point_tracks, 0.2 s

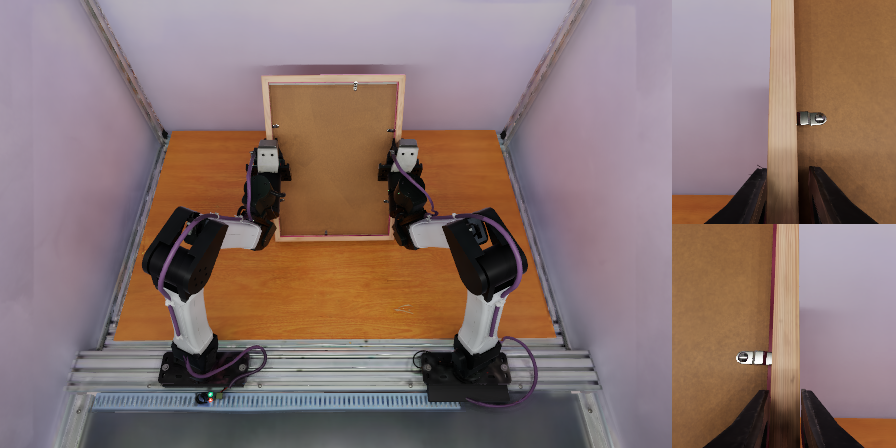R 156 -200 958, 2 -93 37, 100 1 -4, 15. L -161 -199 953, -1 -93 36, 100 -1 2, 22. Camera 967, 1 -51 -86
0: (400.2, 186.9, 0.913)
1: (391.2, 144.0, 0.958)
2: (405.4, 144.1, 0.957)
10: (268.7, 187.3, 0.910)
11: (279.6, 143.9, 0.954)
12: (262.6, 143.9, 0.953)

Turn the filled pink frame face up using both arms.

0: (402.4, 164.9, 0.910)
1: (395.9, 119.4, 0.940)
2: (404.1, 119.3, 0.940)
10: (268.4, 165.3, 0.907)
11: (274.8, 119.4, 0.936)
12: (266.6, 119.3, 0.936)
